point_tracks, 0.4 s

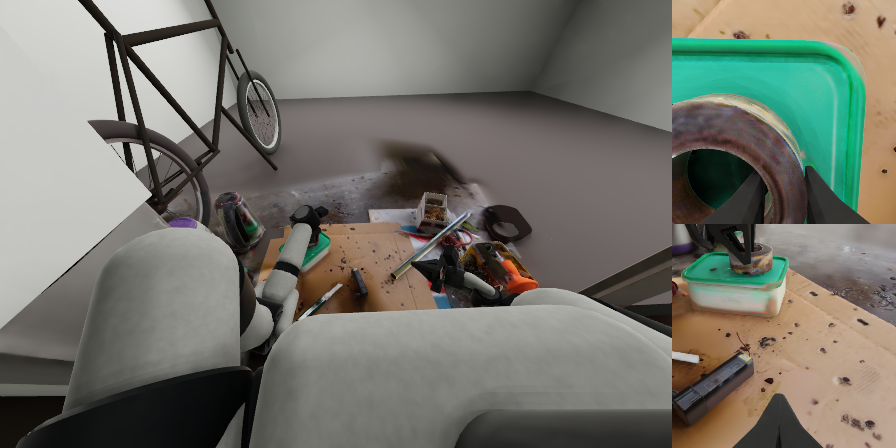R 253 130 607, -80 -23 56, 57 -60 57, 0. L -90 63 769, 23 51 83, 75 45 -49, 19. Base. Camera 696, -3 -70 -71
0: (457.5, 278.9, 0.540)
1: (413.4, 266.6, 0.601)
2: (415.5, 262.2, 0.612)
10: (303.0, 224.6, 0.670)
11: (317.4, 241.9, 0.760)
12: (310.9, 237.2, 0.779)
base: (0.000, 0.000, 0.000)

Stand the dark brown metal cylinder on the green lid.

0: (457.5, 279.0, 0.540)
1: (413.4, 266.7, 0.601)
2: (415.5, 262.2, 0.612)
10: (303.1, 224.3, 0.675)
11: (315.8, 240.1, 0.770)
12: (312.4, 237.7, 0.780)
